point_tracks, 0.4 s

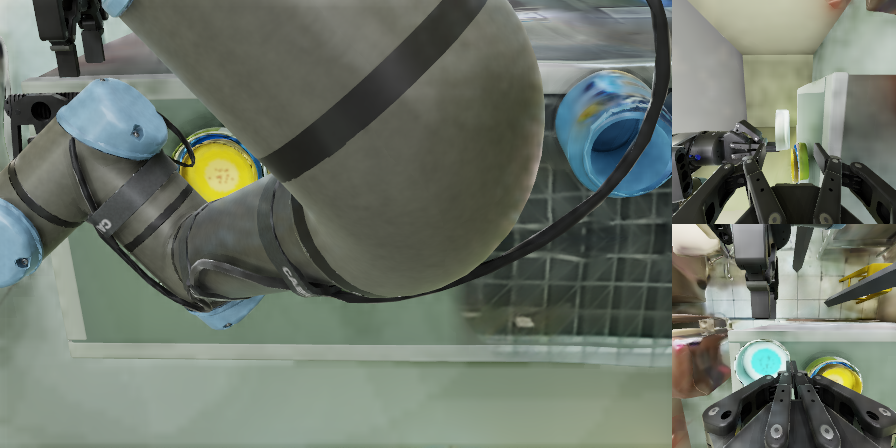R -250 -96 953, 9 -38 92, 99 -2 -11, 2. L -289 -180 954, 4 92 39, 9 -39 92, 74. Camera 852, -9 39 -92
0: (77.0, 173.9, 0.842)
1: (107.3, 139.7, 0.954)
2: (126.1, 139.2, 0.951)
10: (65.0, -43.6, 0.907)
11: (97.5, 57.7, 0.997)
12: (66.9, 75.7, 0.910)

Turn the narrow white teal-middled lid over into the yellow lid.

0: (76.6, 174.1, 0.841)
1: (107.9, 139.9, 0.953)
2: (125.1, 139.4, 0.951)
10: (64.0, -44.7, 0.905)
11: (96.4, 57.1, 0.995)
12: (65.5, 74.9, 0.908)
